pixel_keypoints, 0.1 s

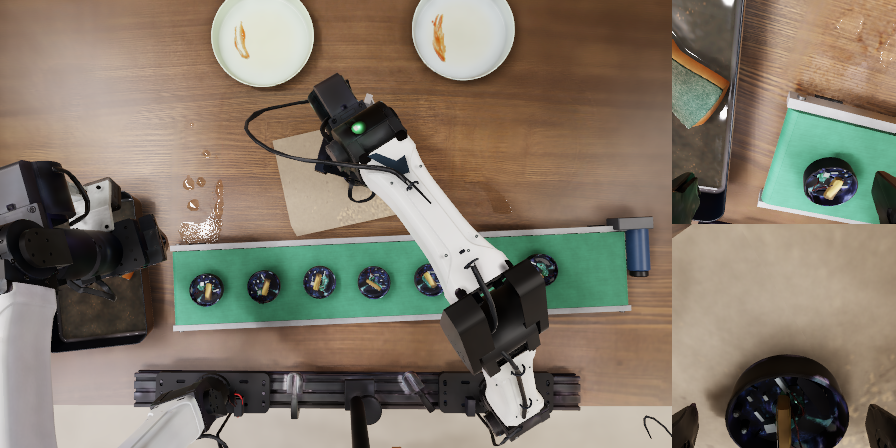R 37 -97 723, 1 2 100, 95 30 -1, 83. L -300 39 611, 1 2 100, 95 -31 0, 82. Camera 749, 0 -1 -100

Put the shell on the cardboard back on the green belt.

R525402505494408504548432504 L253545500335522500269555500
